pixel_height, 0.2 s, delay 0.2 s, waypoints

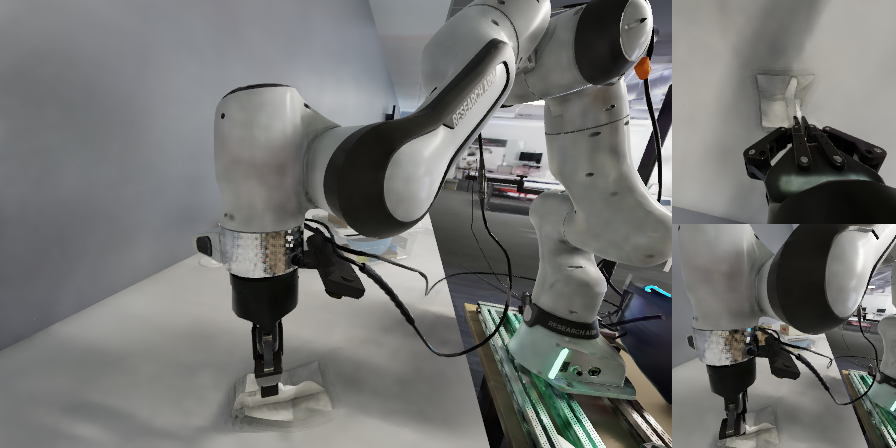R -61 305 273, 5 100 -2, 26 -3 -97, 8. Camera 375, 2 29 96, 100 -8 0

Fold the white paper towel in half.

R266401047502503505492
